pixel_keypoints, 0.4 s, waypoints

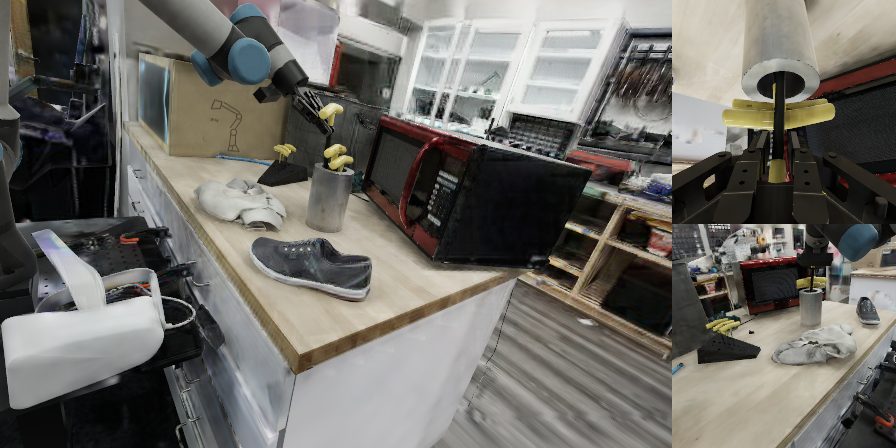R -25 -229 767, 61 78 17, 25 -39 89, 18. Camera 325, 19 -91 -37

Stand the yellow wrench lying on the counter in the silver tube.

R455284495484350491490347500
